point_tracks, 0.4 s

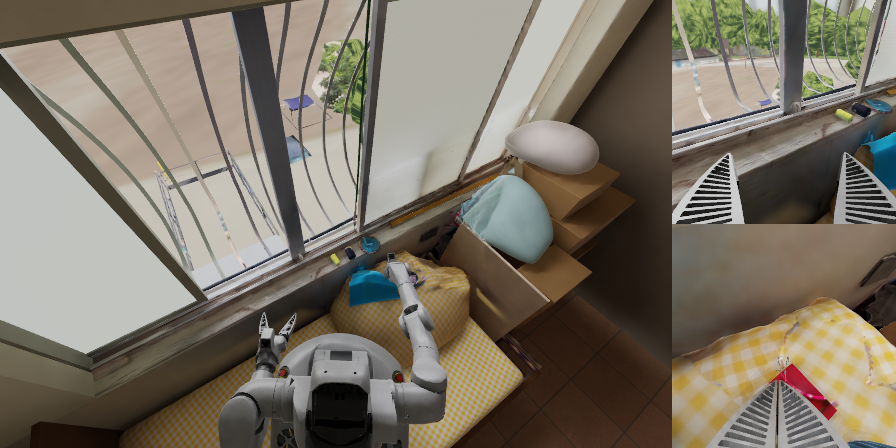R 322 274 1602, 15 18 97, 98 -13 -13, 0. L -234 383 1165, 3 -47 88, 100 0 -3, 119. Camera 1675, -1 -64 -77
0: (393.1, 271.6, 1.485)
1: (390.3, 272.0, 1.603)
2: (393.8, 271.6, 1.601)
10: (273.3, 339.6, 1.059)
11: (296.5, 315.9, 1.163)
12: (263.4, 315.4, 1.168)

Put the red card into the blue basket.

0: (392.8, 269.8, 1.496)
1: (390.4, 268.9, 1.615)
2: (393.9, 268.6, 1.612)
